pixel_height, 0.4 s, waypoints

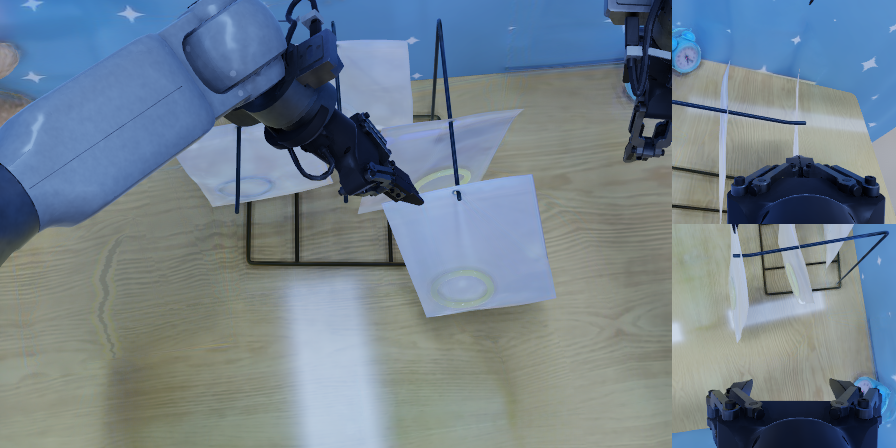R 293 971 447, -1 100 0, 8 0 100, 88. L 86 1046 388, 66 72 -21, 6 -33 -94, 1. Camera 1328, 0 95 33, 100 0 0

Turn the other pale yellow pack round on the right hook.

R628119357500500500501 L417195279512494501502
